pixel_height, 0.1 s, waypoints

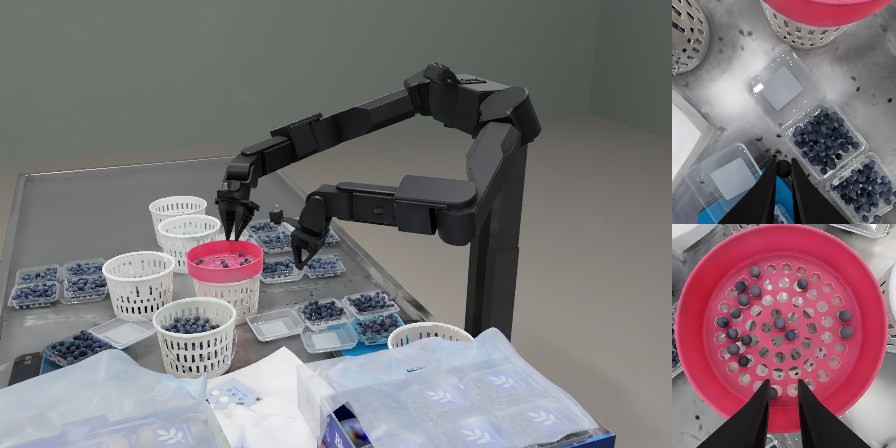R -264 670 1742, -13 86 -50, -96 2 28, 21. L -83 676 1579, -30 95 9, 30 1 95, 11. Camera 858, 0 34 94, 100 0 0

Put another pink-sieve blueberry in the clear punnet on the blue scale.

R227239188500500501501 L314264184500496500499
